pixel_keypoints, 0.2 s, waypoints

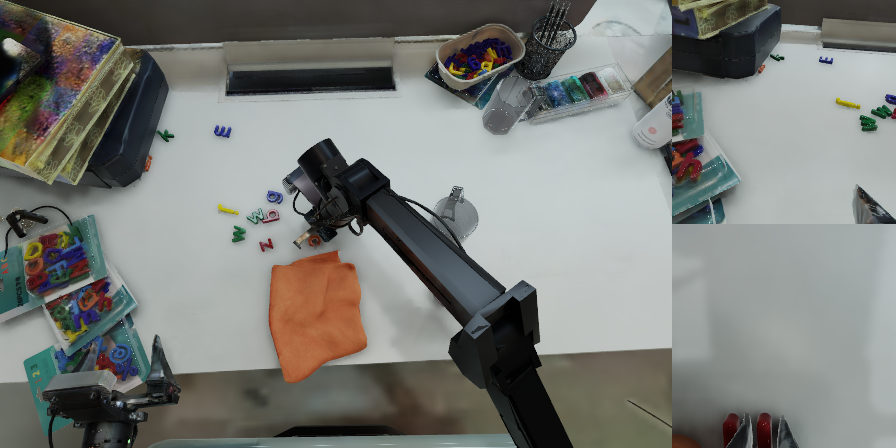R -17 -6 801, -19 17 97, 74 -63 25, 14. L -302 177 616, -9 -83 55, 99 -10 1, 88. Camera 755, 0 -37 -93

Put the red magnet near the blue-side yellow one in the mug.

R503472486487497491495487486 L274822500
